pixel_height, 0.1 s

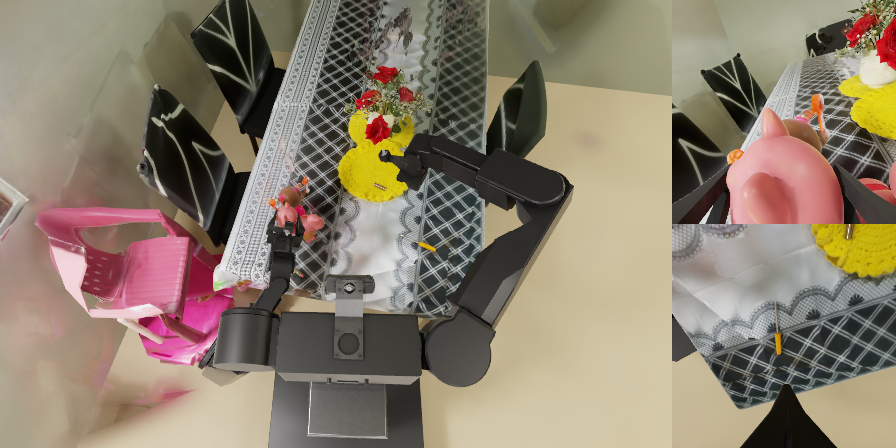R 197 989 648, 2 100 1, 49 -2 87, 0. L -176 1103 618, 4 2 100, 96 27 -4, 66. Camera 1281, -2 88 47, 100 2 0

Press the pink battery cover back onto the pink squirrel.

L287223142497502501459
